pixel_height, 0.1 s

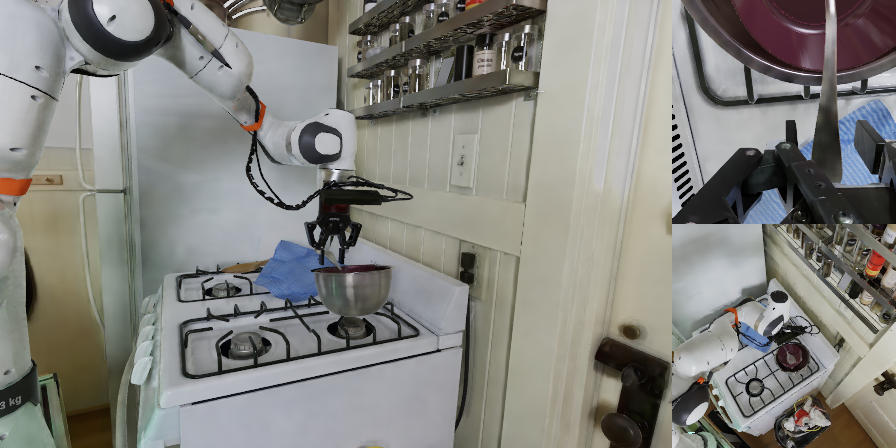R -2 234 875, -2 100 -2, -94 -2 -34, 46. Camera 340, 1 16 99, 100 -4 0

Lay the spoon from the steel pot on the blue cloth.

R331262102502500498499
